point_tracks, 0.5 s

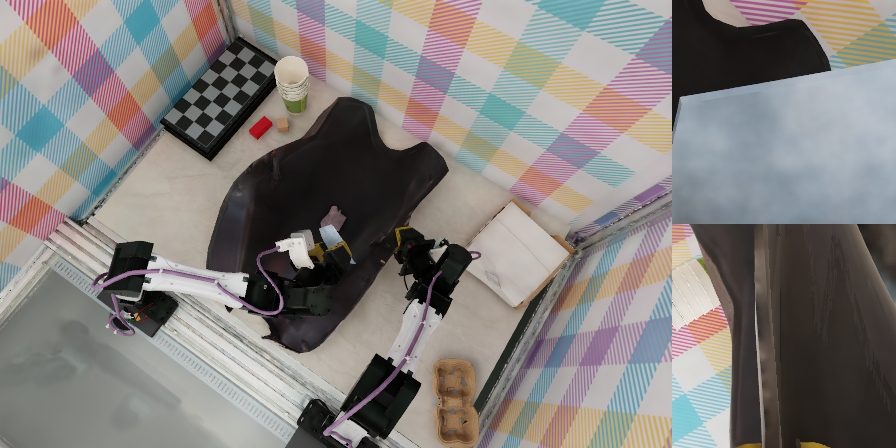R 149 22 1173, -40 -66 63, -19 74 65, 8. L -5 50 1098, 51 -65 56, 71 -6 -70, 56. Camera 1293, 0 -29 -96
0: (425.1, 269.5, 1.097)
1: (400.5, 228.9, 1.164)
2: (397.3, 237.4, 1.182)
10: (304.2, 285.6, 1.031)
11: (346.0, 246.2, 1.071)
12: (321.8, 247.1, 1.125)

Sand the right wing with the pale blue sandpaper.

0: (425.0, 269.5, 1.097)
1: (400.0, 230.1, 1.167)
2: (397.7, 236.2, 1.180)
10: (311.6, 289.9, 1.005)
11: (351.4, 251.8, 1.053)
12: (340.5, 252.0, 1.082)
